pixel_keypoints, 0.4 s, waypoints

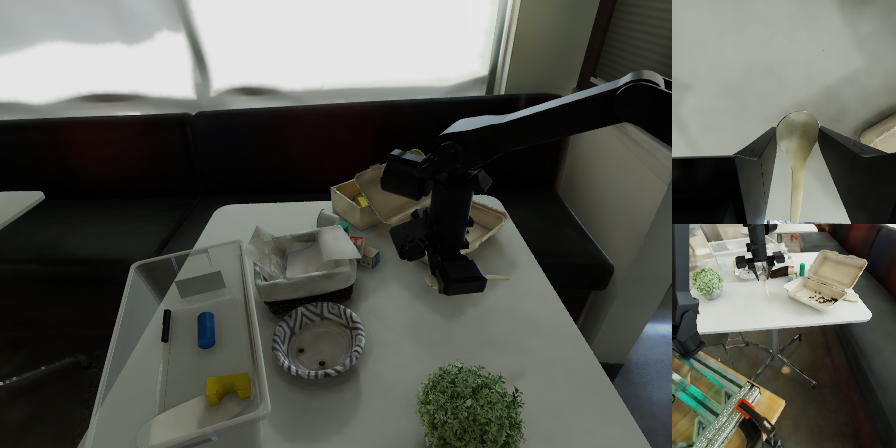R 175 94 634, 5 82 58, -10 -57 82, 33. Camera 523, -7 -83 -56

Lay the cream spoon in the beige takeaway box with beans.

R613491503608593507598563500
